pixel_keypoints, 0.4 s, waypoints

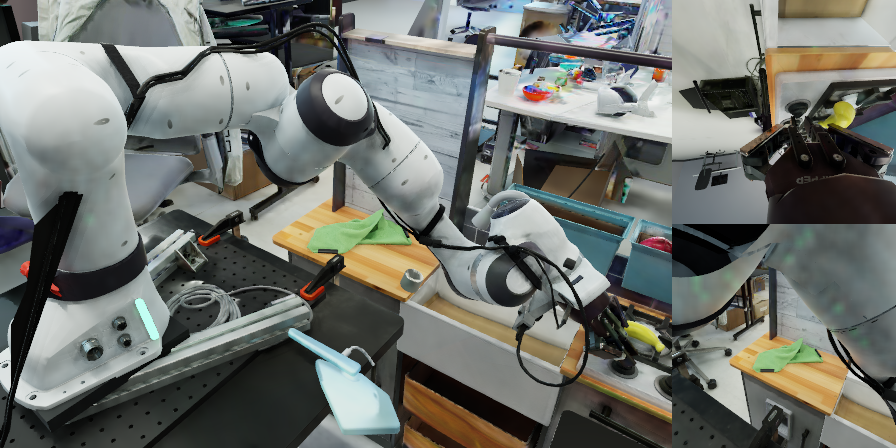R 509 230 901, 64 75 14, 52 -57 64, 18. Camera 722, 0 -85 -53

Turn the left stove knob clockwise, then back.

R748621502786705505788685501
